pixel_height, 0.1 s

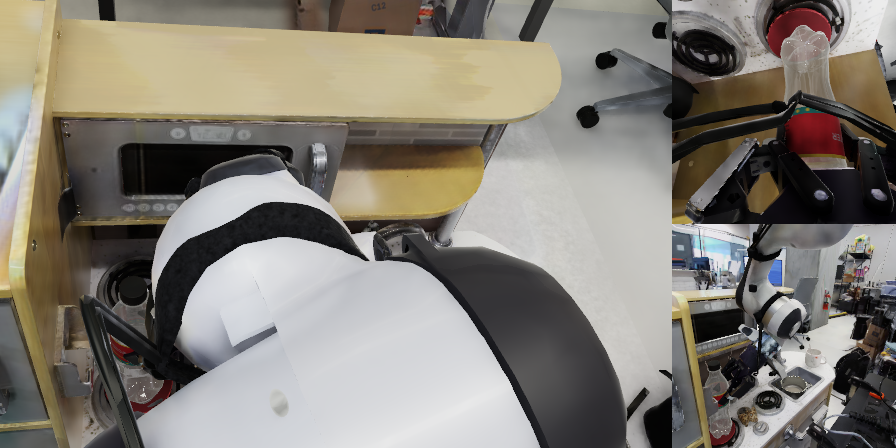R -96 783 438, -73 68 8, -11 0 -99, 54. Camera 949, 14 76 63, 98 -18 0

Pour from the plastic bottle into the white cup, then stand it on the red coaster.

R141335160500500500459
